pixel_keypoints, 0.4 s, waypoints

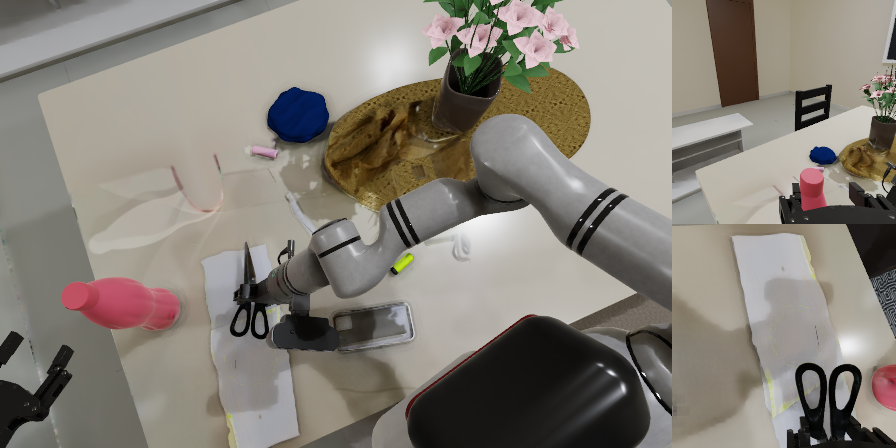R -143 134 806, -47 31 83, -88 -16 -44, 44. L -342 147 517, 22 -78 58, 97 23 -6, 58. Camera 873, 0 -24 -97

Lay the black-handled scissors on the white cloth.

R443596508431616502407613512 L135860501235707500168680501
